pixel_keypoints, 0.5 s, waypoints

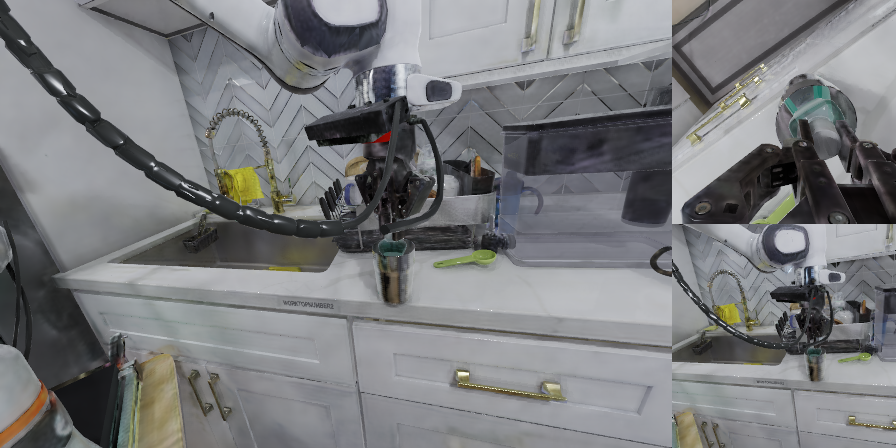R 88 10 387, 9 94 32, -59 -21 78, 23. Camera 273, -12 -94 -33

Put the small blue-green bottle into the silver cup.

R555399508582525457537505557
